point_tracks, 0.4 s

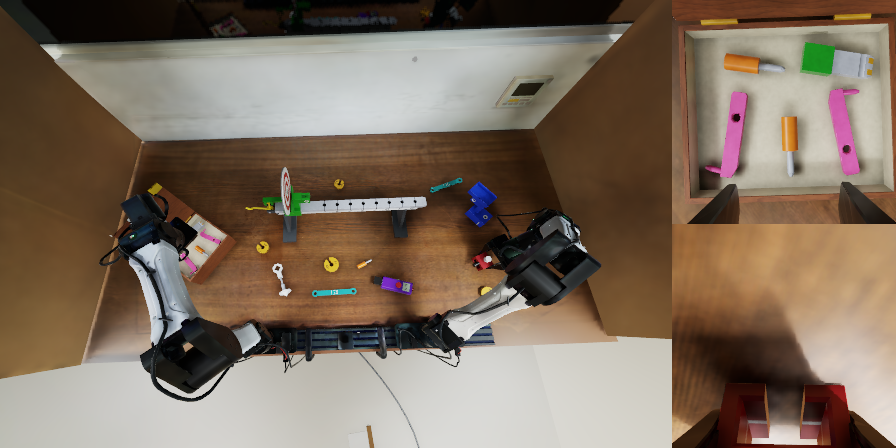R 499 120 897, -34 46 82, 39 86 -32, 46. L -432 48 747, -34 10 94, 57 -77 28, 40. Camera 909, -1 -35 -94
0: (517.9, 245.7, 0.799)
1: (480.1, 251.1, 0.908)
2: (491.5, 269.1, 0.886)
10: (169.8, 239.4, 0.634)
11: (188.2, 232.8, 0.755)
12: (172.3, 250.0, 0.738)

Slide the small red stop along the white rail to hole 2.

0: (519.8, 243.8, 0.788)
1: (482.4, 251.1, 0.895)
2: (491.7, 265.8, 0.878)
10: (169.7, 239.3, 0.634)
11: (188.0, 232.8, 0.755)
12: (172.2, 250.0, 0.738)
